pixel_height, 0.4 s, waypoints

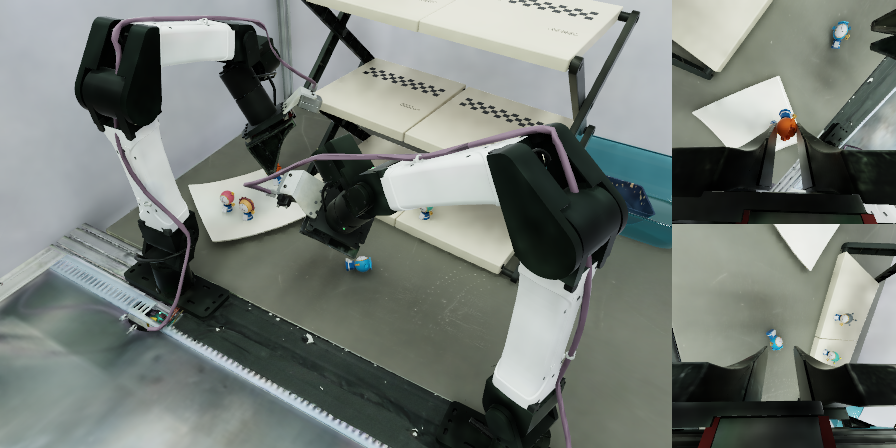R 16 600 665, -28 77 58, 39 -46 80, 41. L -121 559 824, 48 86 -16, 11 -24 -97, 29. Camera 700, 0 65 76, 100 0 0

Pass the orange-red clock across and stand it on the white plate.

R348244076460481468501 L243161108516519536483
